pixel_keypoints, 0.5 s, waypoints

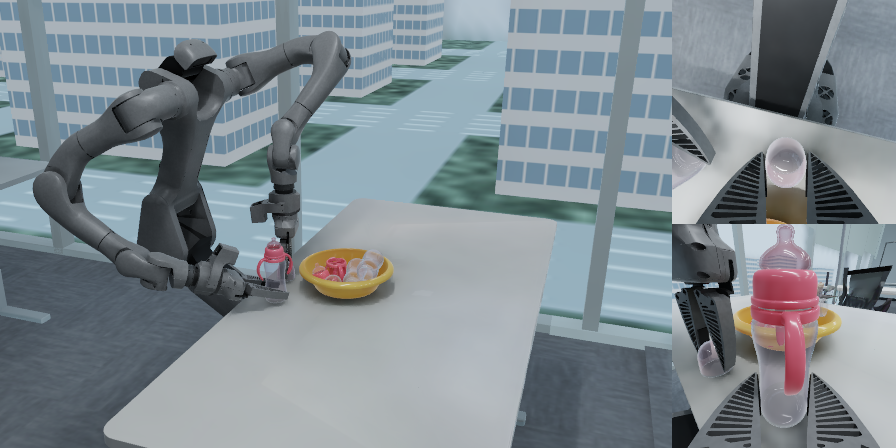R -155 178 1905, 86 19 47, 40 31 -86, 65. L -144 133 2028, 0 94 34, 10 -34 93, 52. Camera 848, 0 -94 -34

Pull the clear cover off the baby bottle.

R403589500439592496447606504 L449512501454560506447580495
